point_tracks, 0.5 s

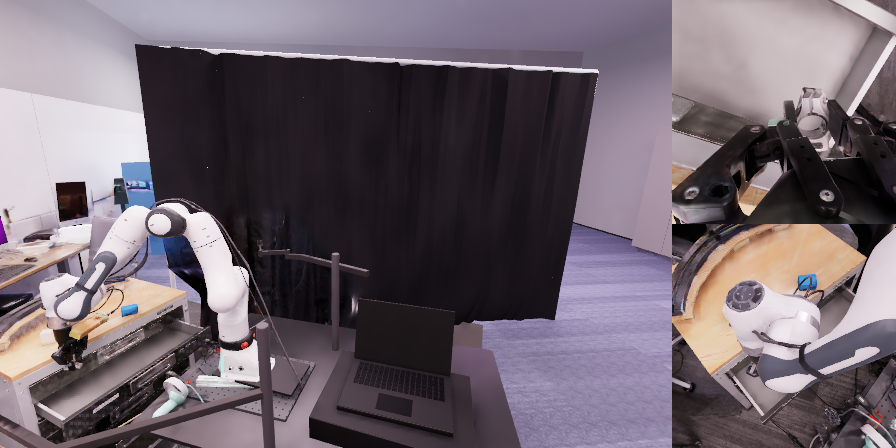R -953 514 1178, 1 97 25, -2 25 -97, 28. Camera 755, 0 -97 -24
0: (68.3, 335.4, 1.148)
1: (80.5, 360.1, 1.201)
2: (70.0, 368.9, 1.155)

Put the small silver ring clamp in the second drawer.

0: (78.2, 356.5, 1.167)
1: (87.0, 382.6, 1.206)
2: (82.4, 386.6, 1.186)
